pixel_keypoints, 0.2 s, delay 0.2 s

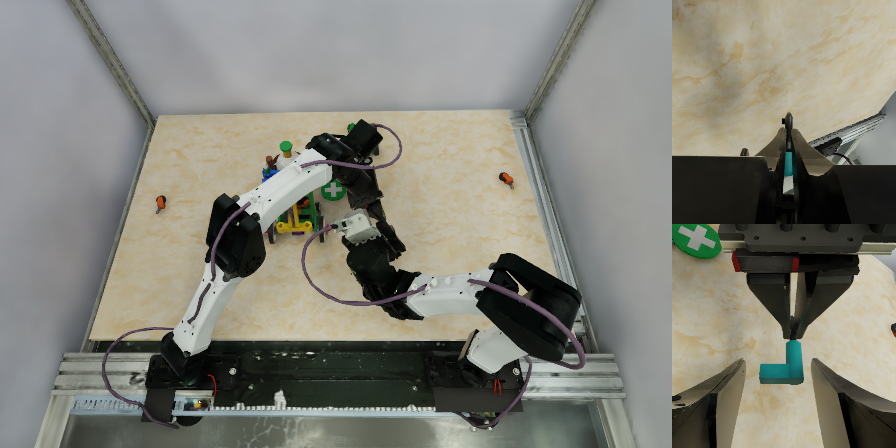R 100 19 948, 1 -71 70, 85 -36 -38, 54. L 107 -21 970, 51 39 77, 85 -36 -38, 5. Camera 946, -4 -49 -87

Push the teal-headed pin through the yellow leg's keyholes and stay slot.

R547573495536515488551507502 L521453500548485501541488499
